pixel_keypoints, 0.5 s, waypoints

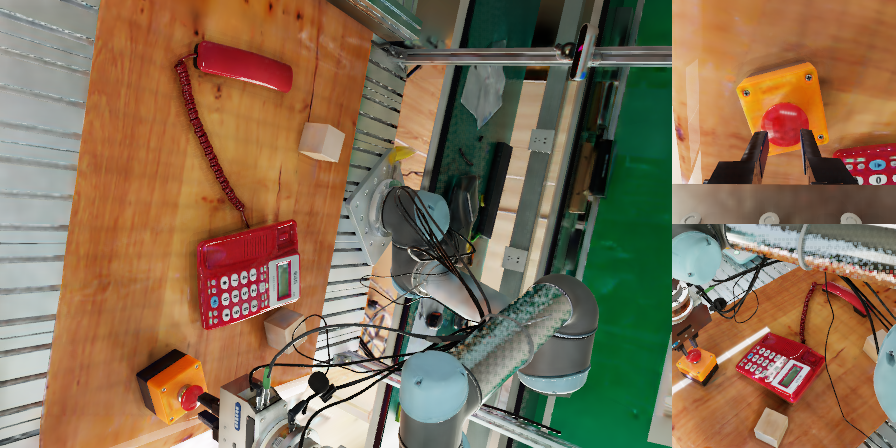R -197 275 731, -79 -19 58, 7 -97 -21, 22. Camera 643, 79 19 -58

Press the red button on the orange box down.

R424820510368776506369758512
